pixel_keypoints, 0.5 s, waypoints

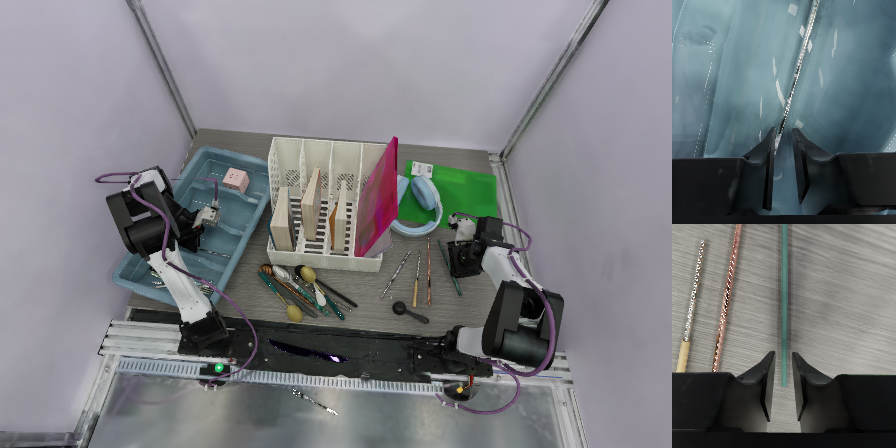R 350 138 1019, -9 14 99, 98 -16 12, 19. L -423 68 1061, 45 64 62, 4 68 -73, 17. Camera 978, 2 -51 -86

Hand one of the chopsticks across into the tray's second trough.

R635577524609579521623574522 L332495499360538503362528497
